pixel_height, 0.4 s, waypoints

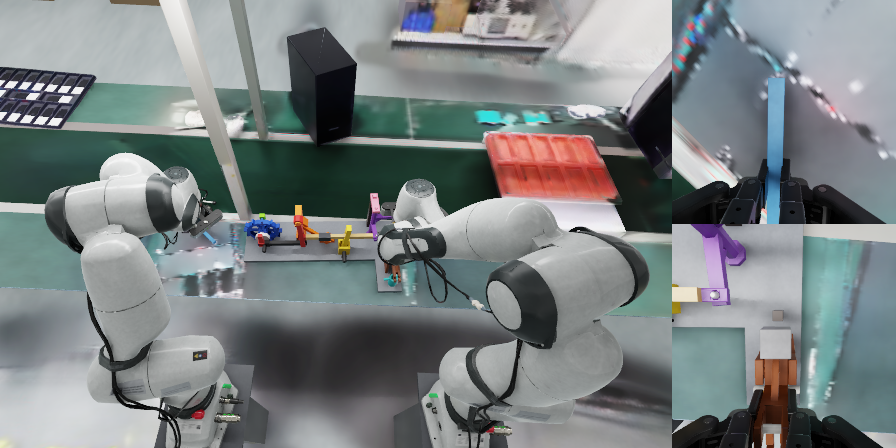R 219 1045 535, 1 100 0, 100 -1 3, 24. L -467 1158 696, -11 99 9, -66 0 -75, 13. Camera 1185, 2 85 53, 100 -2 0

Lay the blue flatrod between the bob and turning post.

R397256136501500501476 L200228026500500500488
